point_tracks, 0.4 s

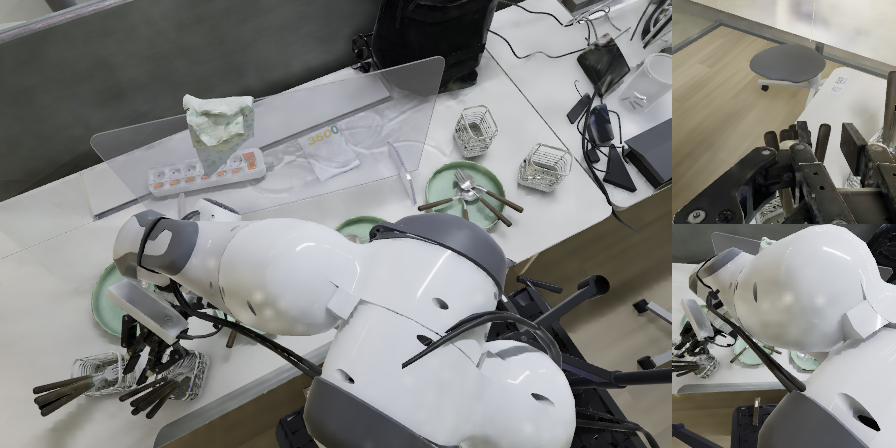R -356 266 760, -48 86 14, -84 -50 21, 30. Camera 1039, 0 -38 -92
0: (165.3, 317.0, 0.743)
1: (147.0, 381.1, 0.755)
2: (126.3, 365.0, 0.765)

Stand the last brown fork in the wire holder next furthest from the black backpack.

0: (191.7, 288.5, 0.731)
1: (181.0, 355.6, 0.746)
2: (155.3, 340.4, 0.756)
